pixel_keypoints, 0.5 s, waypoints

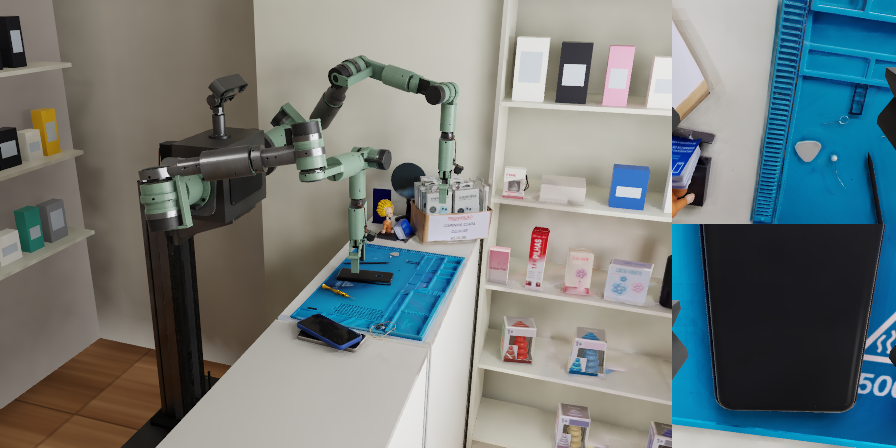R 65 124 1899, 2 94 34, -21 33 -92, 73. L 336 -79 2007, 0 94 34, -24 33 -92, 73. Camera 804, 0 -94 -34

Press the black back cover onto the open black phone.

R521510501524560497519574506 L609407500606470498608455502
